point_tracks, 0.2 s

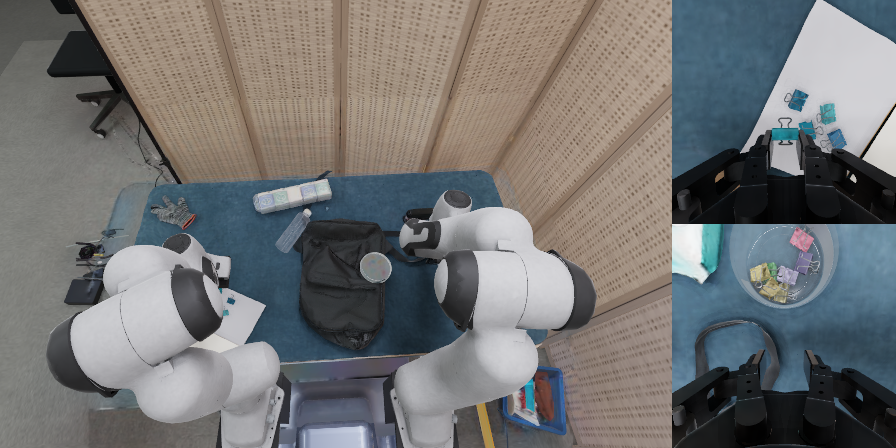R 311 102 1178, 0 51 86, 5 86 -51, 38. L -386 212 1133, 0 50 87, 5 86 -50, 23. Camera 1160, 0 -51 -86
0: (437.4, 237.2, 1.074)
1: (427.1, 246.6, 1.192)
2: (430.3, 262.1, 1.163)
10: (204.4, 275.9, 1.029)
11: (215.7, 296.2, 1.123)
12: (217.3, 283.5, 1.144)

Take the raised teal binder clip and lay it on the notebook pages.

0: (437.4, 237.2, 1.074)
1: (427.1, 246.6, 1.192)
2: (430.2, 262.1, 1.163)
10: (206.0, 278.7, 1.046)
11: (217.4, 295.0, 1.145)
12: (218.1, 289.1, 1.155)
